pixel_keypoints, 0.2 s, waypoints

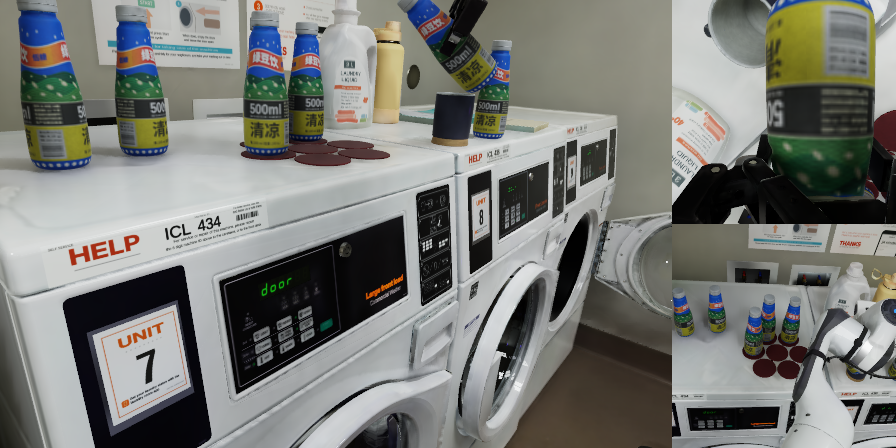R 195 -320 808, -38 69 61, -15 61 -78, 64. Camera 145, 5 -94 -33

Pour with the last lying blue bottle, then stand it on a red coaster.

R635145474590237452588246487
